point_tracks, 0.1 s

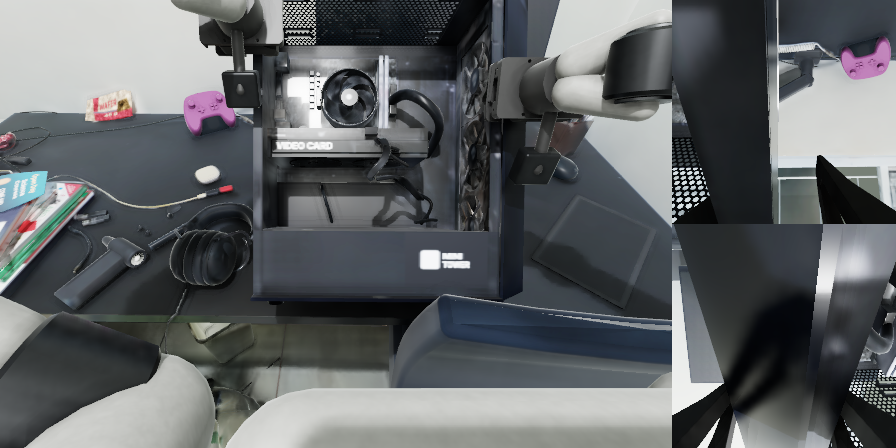R 236 -174 465, -1 -22 98, -100 0 -1, 53. L -118 -261 495, -2 -8 100, -100 1 -2, 35. Base. Camera 534, 0 -70 -72
0: (561.7, 83.2, 0.348)
1: (530.0, 100.5, 0.466)
2: (478.3, 100.1, 0.465)
10: (233.1, 1.5, 0.375)
11: (238.1, 48.9, 0.495)
12: (275.3, 48.9, 0.495)
base: (0.000, 0.000, 0.000)

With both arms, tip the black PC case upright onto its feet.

0: (559.2, 87.3, 0.349)
1: (512.7, 103.0, 0.466)
2: (491.1, 103.0, 0.466)
10: (234.1, -4.6, 0.376)
11: (239.0, 44.6, 0.495)
12: (275.9, 44.8, 0.496)
